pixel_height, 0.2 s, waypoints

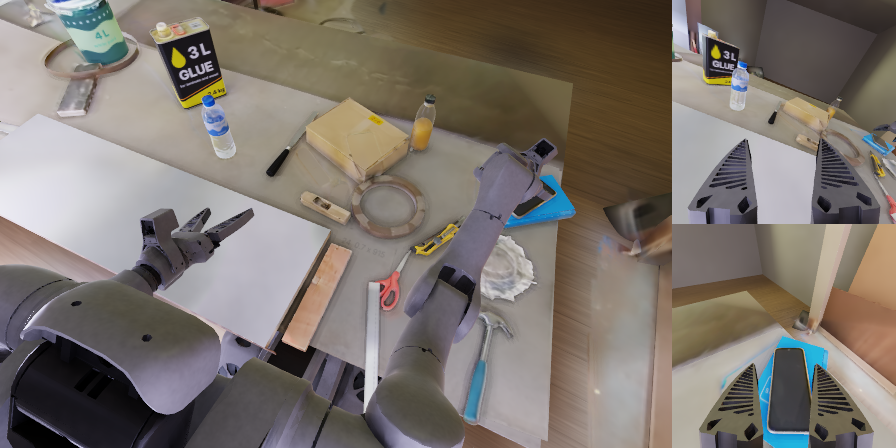R 540 747 635, 62 65 43, 55 3 -84, 101. L -252 693 493, 38 36 85, 90 -34 -26, 119. Camera 836, 0 83 56, 100 -1 0

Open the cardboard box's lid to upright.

R519178093507495508502
